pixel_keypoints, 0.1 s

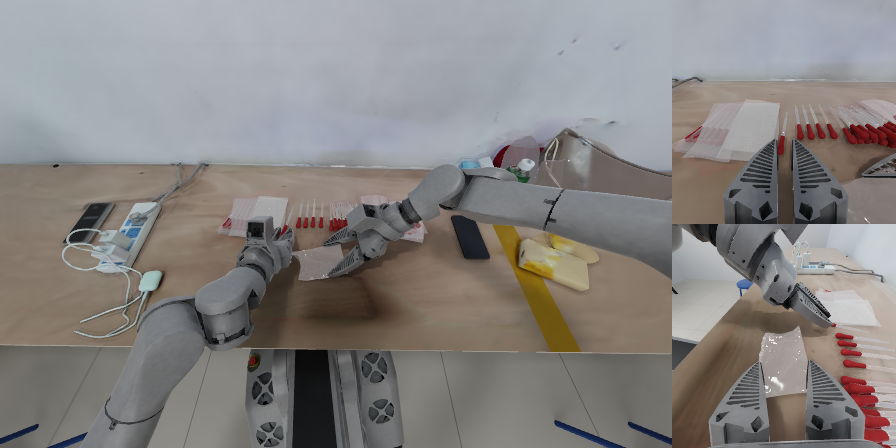R -16 95 592, -70 49 52, -16 -82 55, 80. L -152 22 634, 3 -31 95, 100 2 -2, 25. Base. Camera 566, -2 -55 -83

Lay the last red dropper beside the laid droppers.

R527522500497575504492530497 L438537499459511498441511499 B500500500
